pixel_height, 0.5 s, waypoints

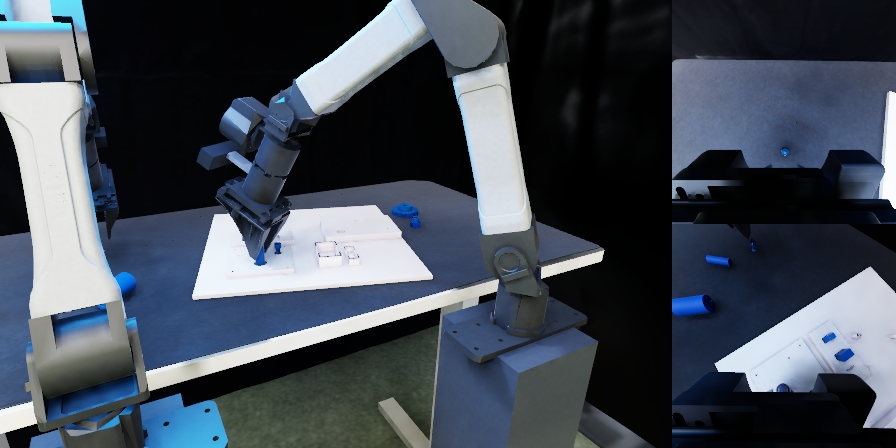R -130 302 692, -45 87 21, 42 0 91, 27. L -427 290 733, -25 84 48, 89 0 46, 38. Camera 344, 0 35 94, 100 1 0

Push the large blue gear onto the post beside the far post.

R260249044499501499501 L094235060495500497501
